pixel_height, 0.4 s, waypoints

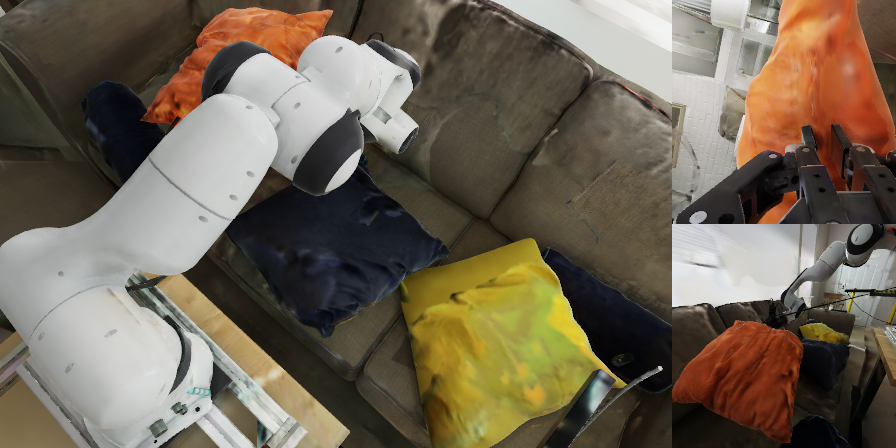R -80 833 849, -69 8 72, 25 96 13, 18. Camera 1316, 0 89 45, 100 0 0

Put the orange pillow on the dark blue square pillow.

R289096567480511514482
